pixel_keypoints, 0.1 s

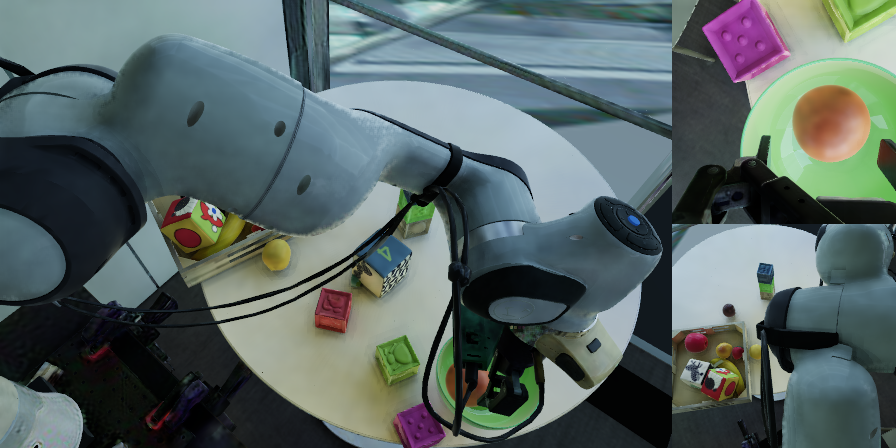R 217 224 655, -14 66 74, 17 -72 67, 79. Camera 758, 0 -59 -81

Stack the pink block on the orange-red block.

R661682431637792444624692442
